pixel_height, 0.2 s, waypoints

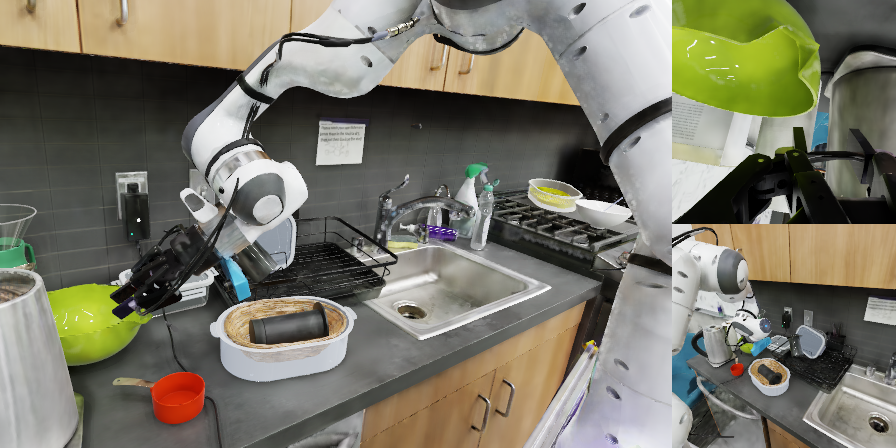R -312 350 602, -75 58 -33, 50 17 -85, 36. Camera 615, 3 30 95, 100 -8 0

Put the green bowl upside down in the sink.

R100326226500497500499
